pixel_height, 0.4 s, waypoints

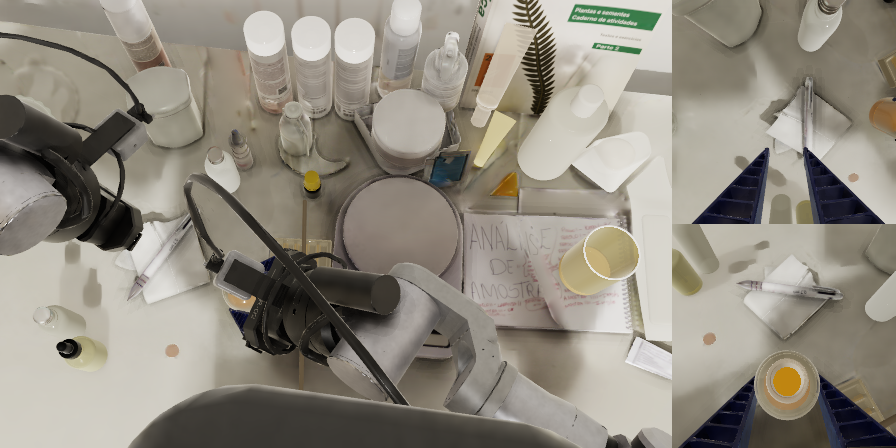R -117 852 169, -65 71 28, 39 0 92, 55. L -256 787 242, 13 97 20, 83 0 -55, 35. Camera 889, 0 96 29, 100 0 0

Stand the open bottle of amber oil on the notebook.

R244290045500500500459 L125221102
